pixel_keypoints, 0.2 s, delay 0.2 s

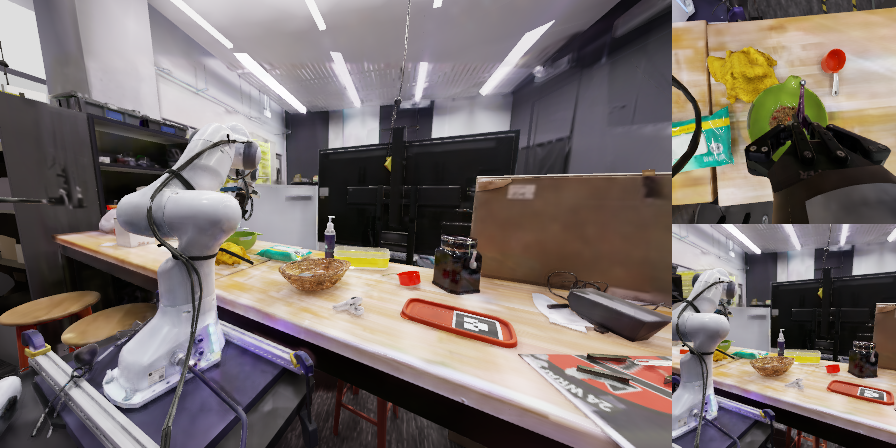R -533 0 1149, -21 96 -21, -85 -7 53, 16. Camera 306, 1 -99 -13

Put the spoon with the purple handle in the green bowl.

R406475486400507490398508483
